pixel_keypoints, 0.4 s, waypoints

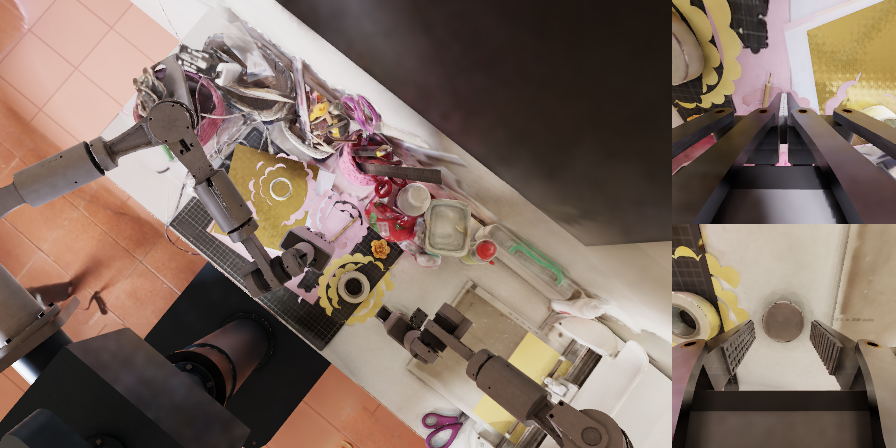R 141 226 1178, 0 7 100, 78 62 -4, 60. L -37 31 1199, 10 -10 99, -84 -53 3, 0. Camera 1247, 0 -7 -100

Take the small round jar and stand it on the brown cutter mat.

R571664500551637500577669500 L466539510471521508478526508
